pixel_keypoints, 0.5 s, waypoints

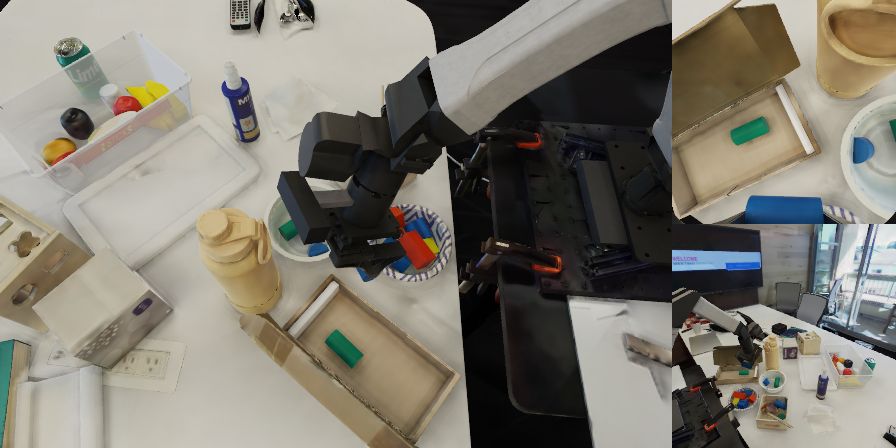R 43 44 611, -30 69 66, -40 -72 57, 58. Camera 723, 0 -45 -89

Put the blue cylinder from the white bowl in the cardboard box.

R560502509548620511513578478
